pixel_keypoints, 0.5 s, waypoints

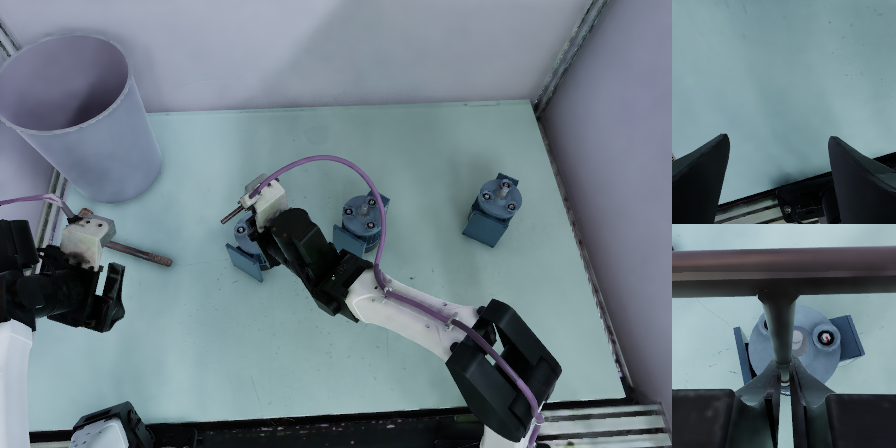R -137 12 860, -64 -42 64, 73 -60 33, 7. L -380 127 775, 13 0 99, 96 26 -12, 69. Camera 926, 2 -47 -88

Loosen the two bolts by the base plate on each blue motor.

R462559516420520519428509516 L211640500292630500239606501
